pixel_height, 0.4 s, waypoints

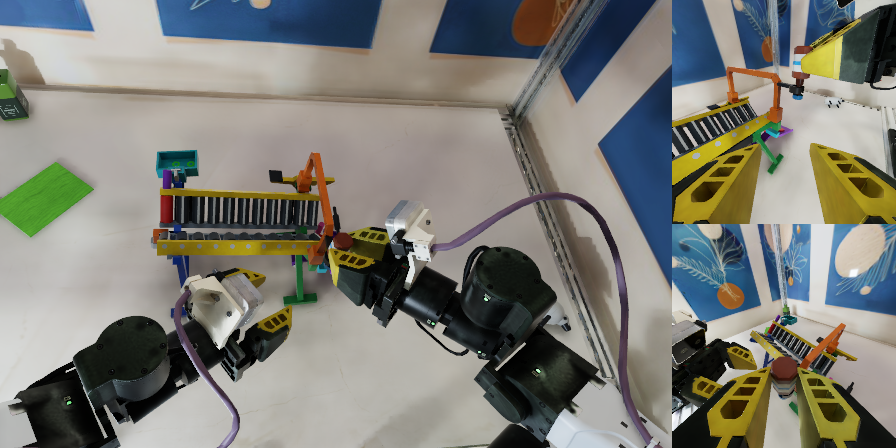R 62 451 253, -82 14 55, 57 14 81, 22. L -17 512 215, 72 17 67, 68 0 -73, 46. Camera 699, 10 84 54, 99 -12 0

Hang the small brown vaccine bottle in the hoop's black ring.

R340248246501500500488 L272297187500500500499
